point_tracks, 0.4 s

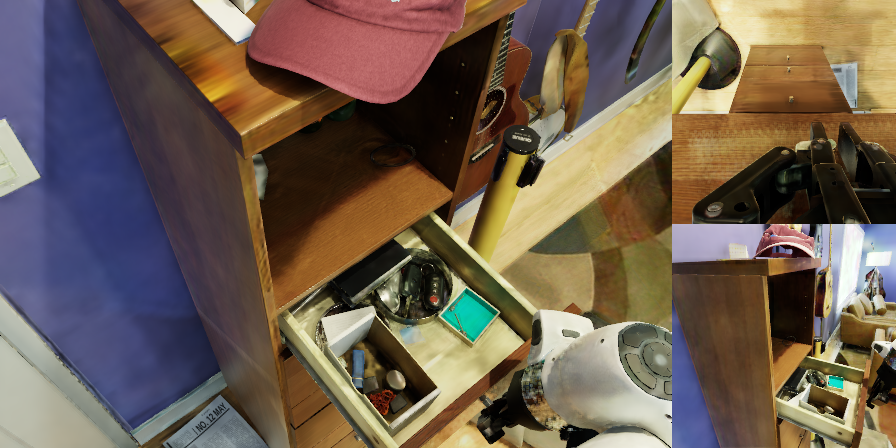R 215 255 837, -18 40 90, -80 48 -37, 12. Camera 764, 1 -56 -83
0: (536.4, 400.0, 0.729)
1: (503.2, 405.3, 0.843)
2: (486.6, 419.5, 0.831)

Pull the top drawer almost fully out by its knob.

0: (536.5, 402.2, 0.725)
1: (501.0, 407.7, 0.838)
2: (490.6, 416.7, 0.831)
